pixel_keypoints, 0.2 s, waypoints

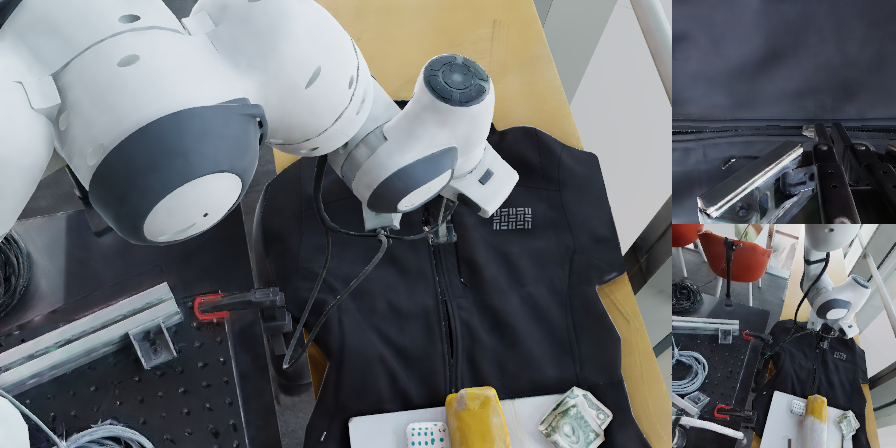R 130 -3 1175, 2 42 91, -11 -90 41, 8. Camera 1113, 0 -42 -91

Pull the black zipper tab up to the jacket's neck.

R598367528590442526588423523
